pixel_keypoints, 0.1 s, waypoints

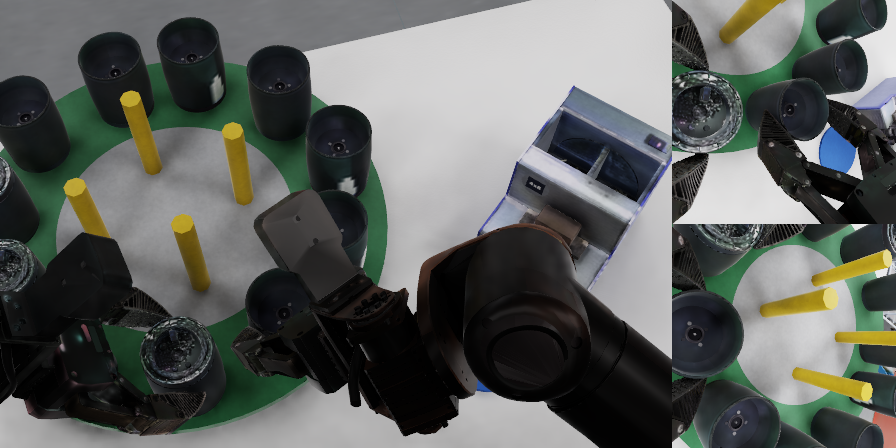R -52 82 813, -39 -5 92, 79 -54 30, 69. L -137 126 790, 58 14 81, 43 78 -45, 75. Camera 838, 0 -50 -87

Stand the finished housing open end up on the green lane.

R493658497402673495489583501 L249700500366749508341658492
